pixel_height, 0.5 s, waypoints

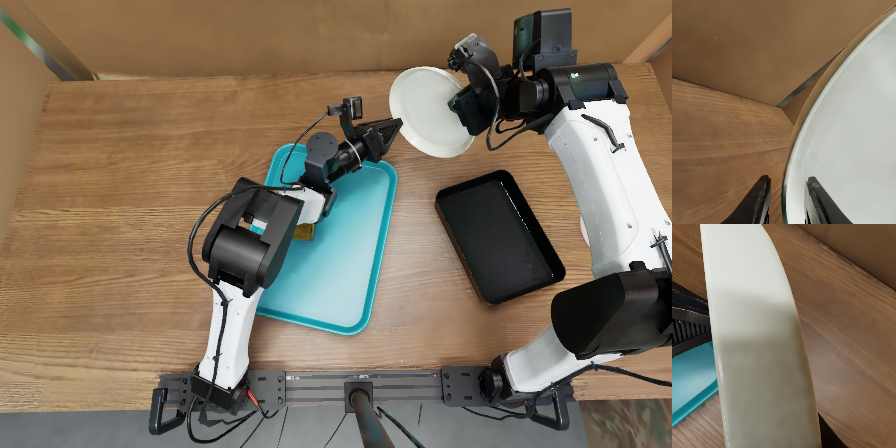R 202 542 412, -32 78 53, 80 -8 60, 14. L 106 641 441, 81 -6 59, 36 -75 -56, 18. Camera 788, -2 94 33, 100 2 0

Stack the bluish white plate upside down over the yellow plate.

R457103248500500499486 L394124147500501500523
